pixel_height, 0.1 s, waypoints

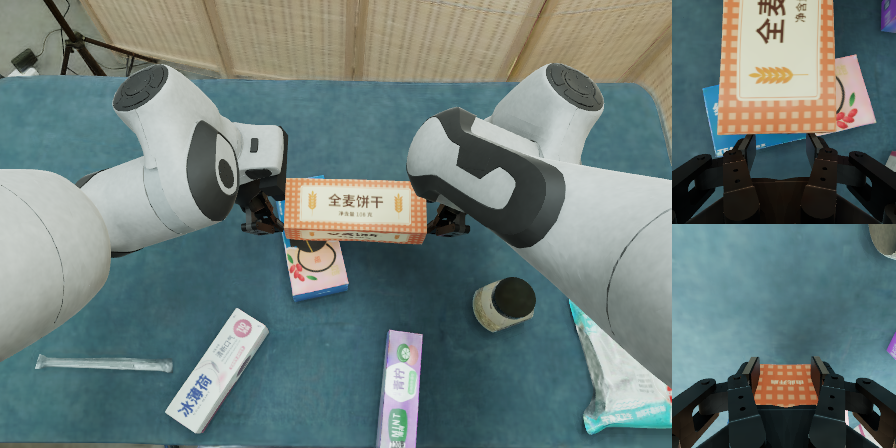R 164 731 304, -26 96 -3, -1 -3 -100, 46. L -87 737 308, 35 94 -3, -1 -3 -100, 46. Camera 852, 1 93 36, 100 -1 0

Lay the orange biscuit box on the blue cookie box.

R388214112503497500501 L244217110504497497500
